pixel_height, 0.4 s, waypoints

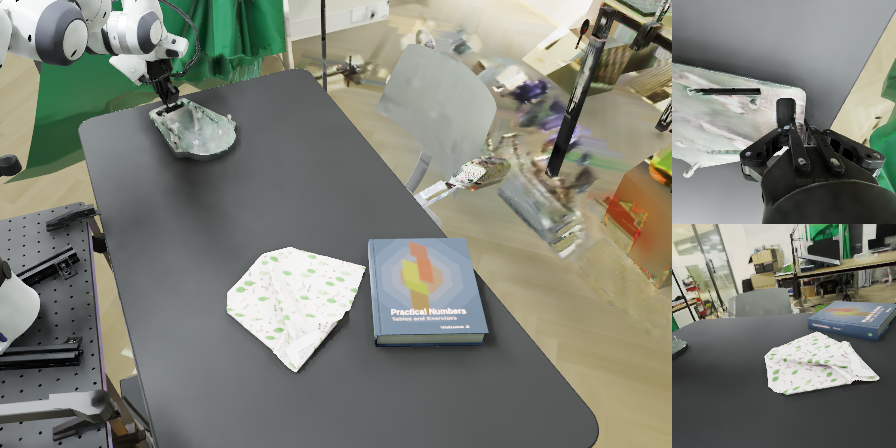R -470 895 1311, 2 100 1, -67 1 74, 16. Camera 909, 0 72 69, 100 0 0

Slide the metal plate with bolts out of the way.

R169107013500501504518
